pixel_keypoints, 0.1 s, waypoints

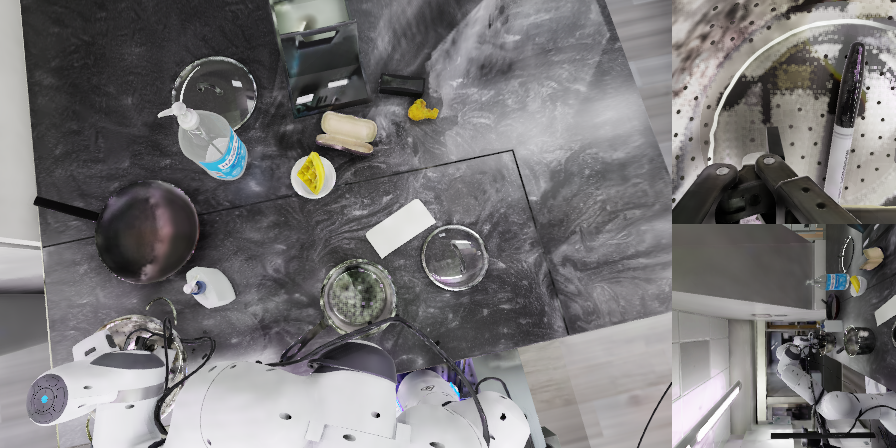R -447 336 854, -5 23 97, -26 94 -24, 64. Camera 935, -2 -15 -99

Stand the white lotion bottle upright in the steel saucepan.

R279728452316684460300745457
